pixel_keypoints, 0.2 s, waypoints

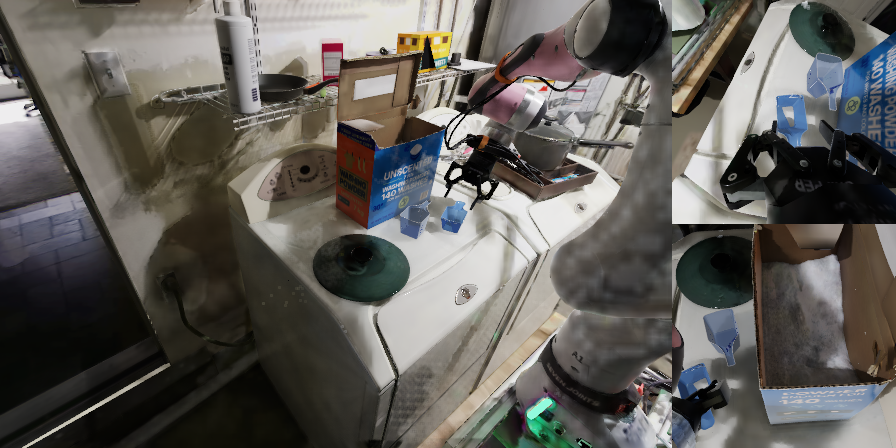R 358 -63 957, -44 88 19, -81 -48 34, 75. Camera 564, 2 -82 -58

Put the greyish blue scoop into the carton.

R642388453636457465606438465
